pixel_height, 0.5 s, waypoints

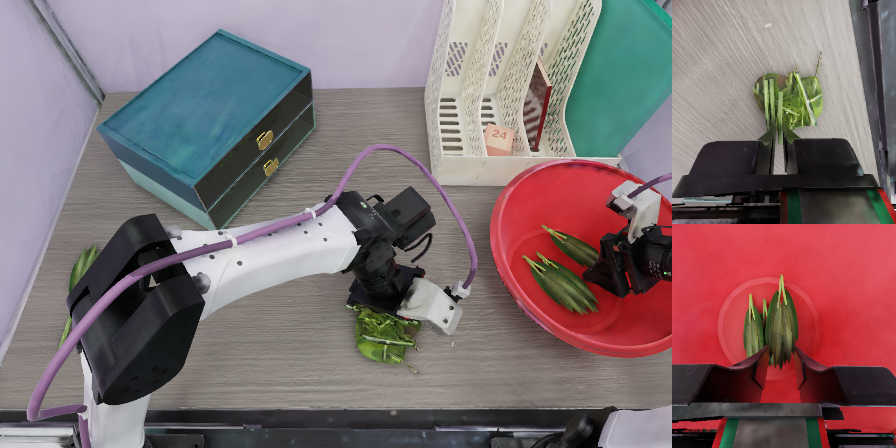R 424 648 290, -38 75 54, 83 1 56, 39. L 61 659 227, 35 92 -19, -49 0 -87, 7. Camera 707, -1 86 50, 100 2 0

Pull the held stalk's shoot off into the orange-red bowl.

R596269048500500499521 L382313040498502500513
